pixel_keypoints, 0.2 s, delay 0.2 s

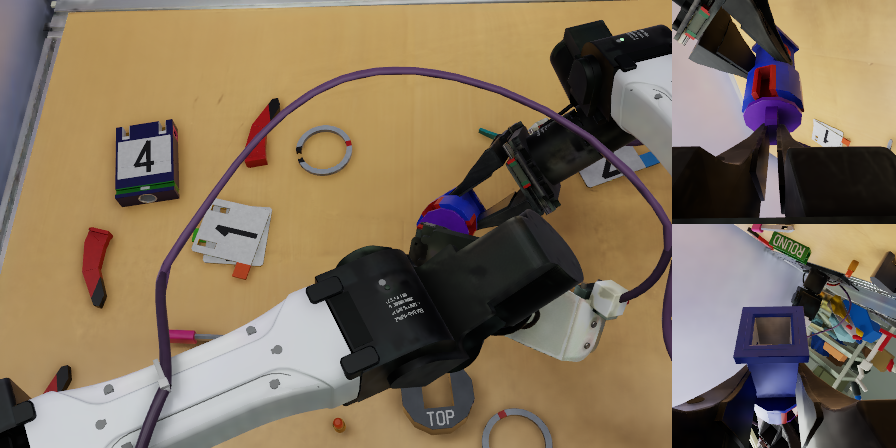R 126 -12 781, -78 48 41, 54 84 5, 31. L 99 16 699, 32 -25 91, -15 94 32, 9. Camera 854, -10 -43 -90

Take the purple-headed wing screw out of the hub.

R728391500613460500632504499 L579592497614543493604514504
